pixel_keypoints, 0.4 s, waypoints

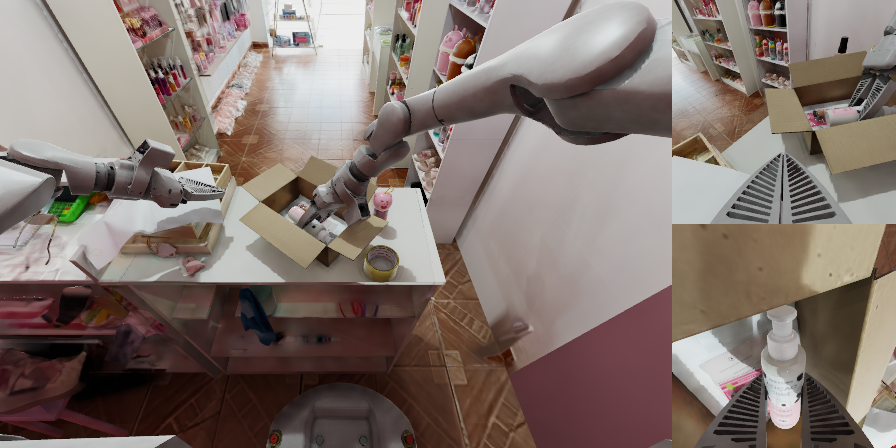R -80 1 780, -55 49 67, -70 17 -70, 46. L -314 -84 734, 56 3 83, 64 61 -46, 0. Base. Head 0 48. Camera 624, 0 -68 -74

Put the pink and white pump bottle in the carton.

R494470508482500513462508501 L338444500386457500383451500 B500500500 E500500
